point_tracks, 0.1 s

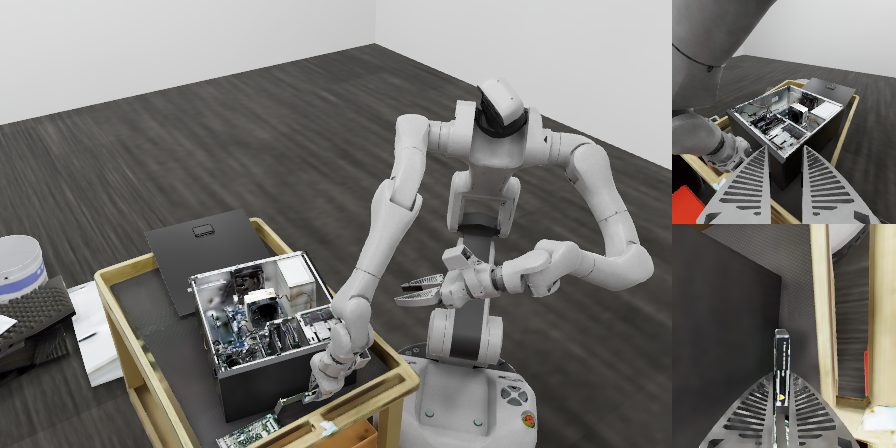R -56 456 1605, -28 60 75, 40 78 -48, 18. L 169 174 1468, -80 21 56, 40 -52 76, 43. Base. Head -53 44. Camera 1347, 0 -83 -56
0: (327.6, 374.4, 1.515)
1: (312.7, 386.1, 1.614)
2: (318.2, 399.2, 1.596)
10: (448.3, 287.0, 1.400)
11: (408.3, 286.8, 1.492)
12: (400.4, 302.3, 1.444)
base: (0.000, 0.000, 0.000)
head: (-0.921, 0.774)

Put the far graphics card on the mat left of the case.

0: (327.6, 374.6, 1.518)
1: (314.0, 389.3, 1.612)
2: (316.8, 396.1, 1.603)
10: (448.4, 287.1, 1.400)
11: (408.5, 286.7, 1.492)
12: (400.4, 302.6, 1.443)
